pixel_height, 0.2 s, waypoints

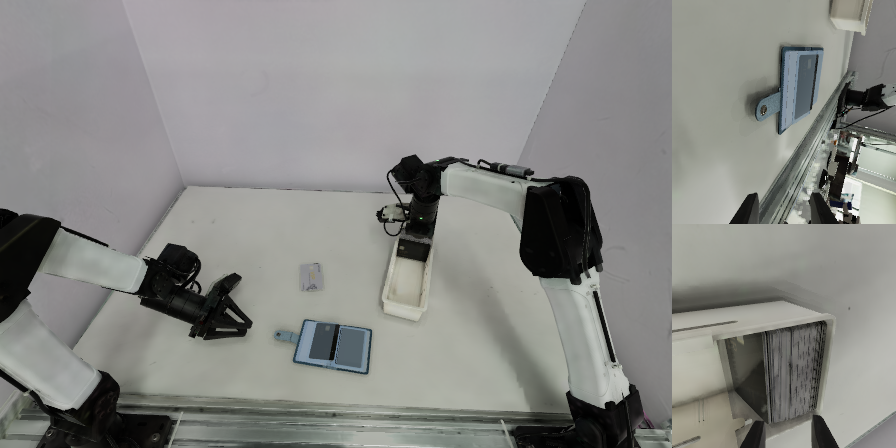R 229 571 648, 15 91 38, 27 -40 88, 24. L -181 600 377, 87 47 -10, 47 -88 -4, 30. Camera 664, 1 65 76, 100 -2 0

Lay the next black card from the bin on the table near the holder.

R417234080504501502499 L242327064501500499499
